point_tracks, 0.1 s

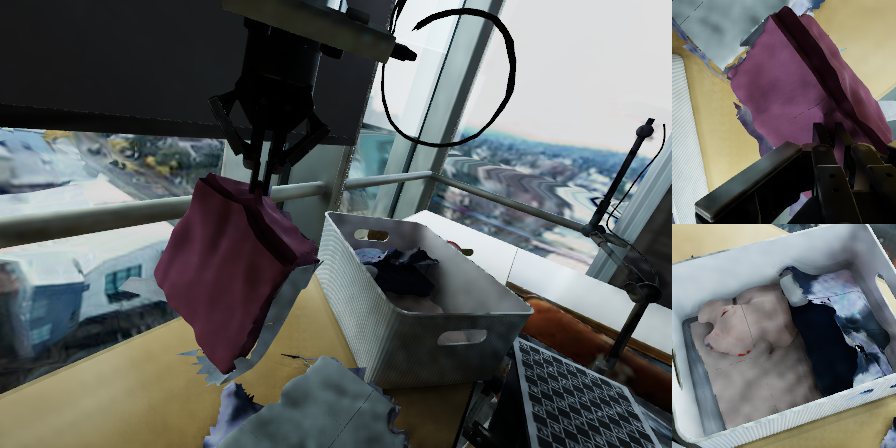R -89 -48 379, -25 91 32, -93 -14 -34, 9. Camera 408, 25 -90 -35
0: (279.9, 73.5, 0.341)
1: (271.9, 185.1, 0.383)
2: (246.6, 180.5, 0.374)

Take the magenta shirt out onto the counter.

0: (221.9, 135.4, 0.349)
1: (218.0, 236.1, 0.394)
2: (200.0, 234.0, 0.388)
